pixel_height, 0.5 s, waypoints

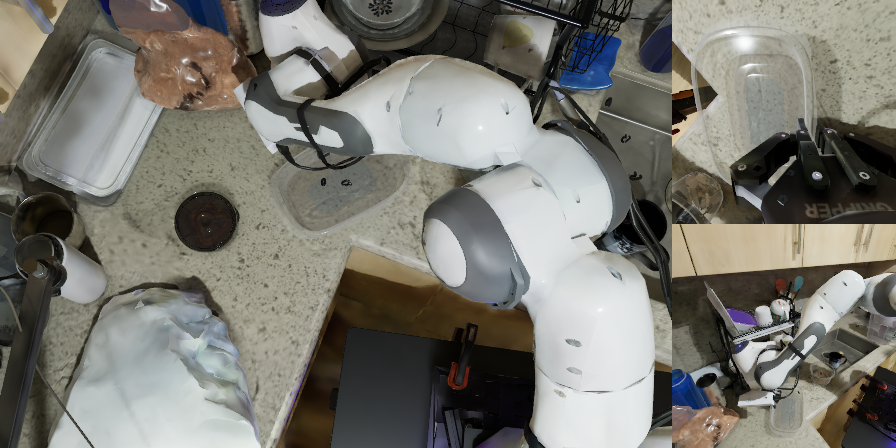R -24 1176 454, 13 96 -25, -45 28 85, 13. Camera 1211, 0 97 26, 100 0 0

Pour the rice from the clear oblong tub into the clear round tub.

R321150033500500500528
